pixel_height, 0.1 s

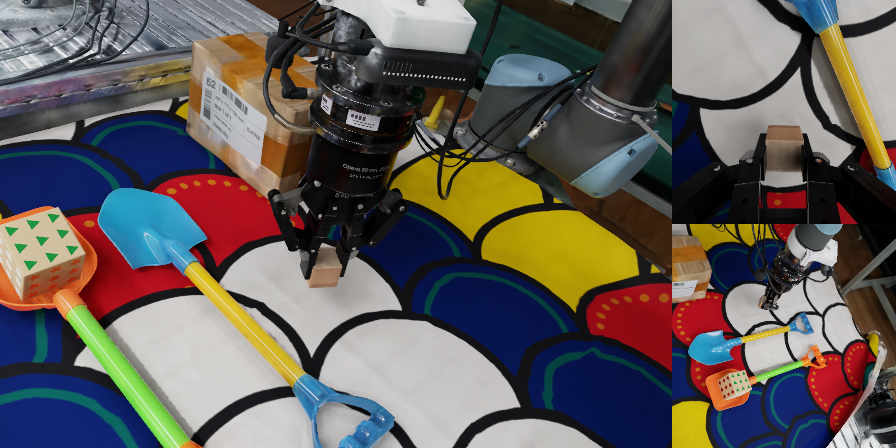R 71 388 424, 1 100 0, -96 1 -29, 31. Camera 455, 13 61 78, 98 -21 0

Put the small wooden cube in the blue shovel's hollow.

R317262067501499501469
